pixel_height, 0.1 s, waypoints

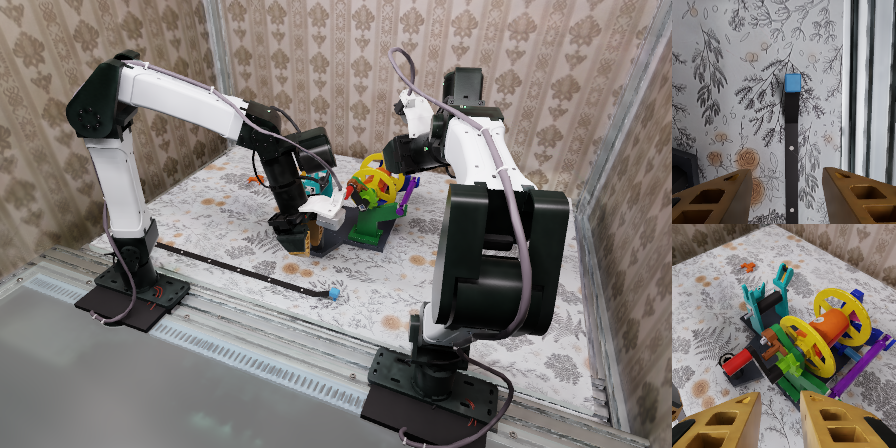R 113 327 677, -41 51 75, 88 3 47, 20. L -53 480 605, 29 94 -16, -38 -4 -92, 39. Camera 598, 0 58 82, 100 0 0

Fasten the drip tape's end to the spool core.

R402160273505489501501 L324257104505496498501
